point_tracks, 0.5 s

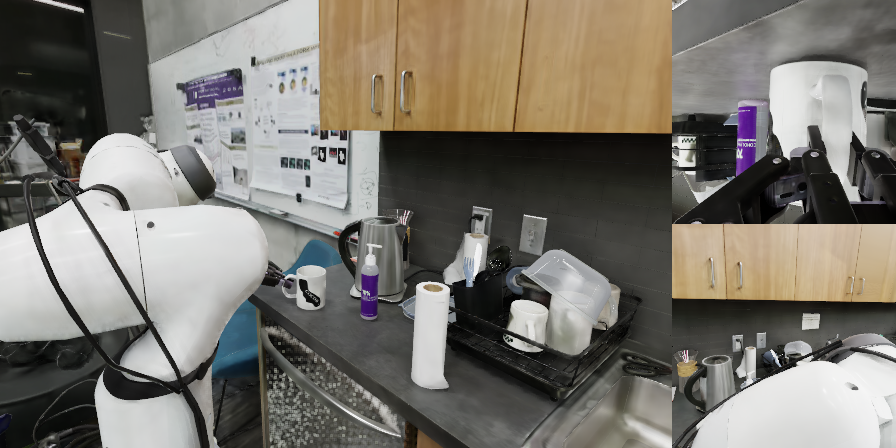R -141 175 1157, 89 44 8, 3 -24 97, 18. Camera 517, 0 -97 -24
0: (251.5, 265.5, 1.147)
1: (287.4, 285.6, 1.138)
2: (289.3, 280.7, 1.175)

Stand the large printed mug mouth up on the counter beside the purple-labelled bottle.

0: (252.2, 265.8, 1.151)
1: (288.3, 284.7, 1.152)
2: (289.3, 282.1, 1.171)
